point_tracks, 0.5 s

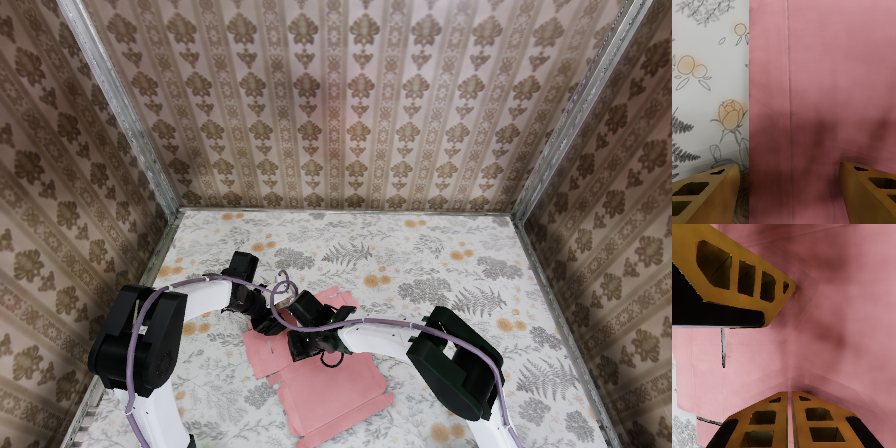R -96 304 862, -47 45 76, 83 -7 55, 0. L -150 240 921, 47 45 76, 43 63 -64, 56. Camera 856, 0 -67 -74
0: (317.8, 337.3, 0.770)
1: (293.3, 348.2, 0.856)
2: (300.5, 346.1, 0.867)
10: (248.9, 302.7, 0.830)
11: (284.0, 326.9, 0.896)
12: (274.5, 304.0, 0.945)

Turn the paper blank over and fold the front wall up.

0: (319.0, 340.2, 0.777)
1: (296.0, 352.1, 0.863)
2: (303.2, 350.0, 0.873)
10: (248.3, 307.3, 0.823)
11: (283.3, 332.3, 0.888)
12: (273.7, 309.2, 0.938)
